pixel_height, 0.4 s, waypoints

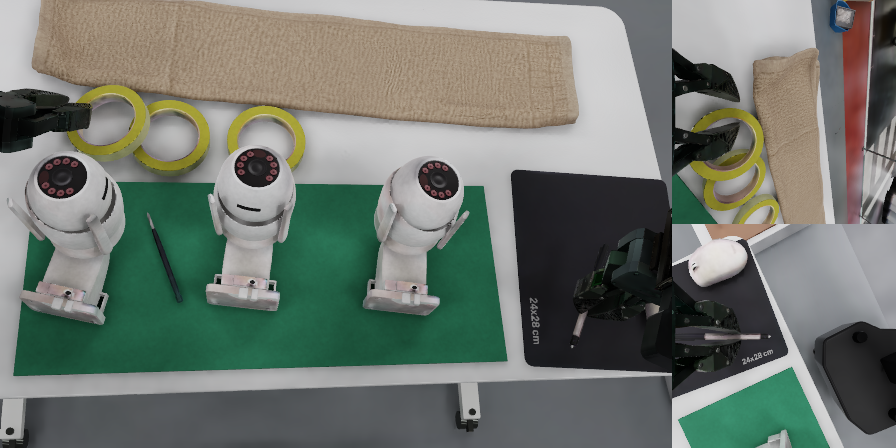R 437 787 204, -5 100 -7, -93 -2 37, 9. L -234 825 464, 40 71 57, 91 -21 -37, 33. Camera 851, 13 93 35, 99 -14 0

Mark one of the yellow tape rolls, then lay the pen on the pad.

R589308064500500500491 L077109018500500500497
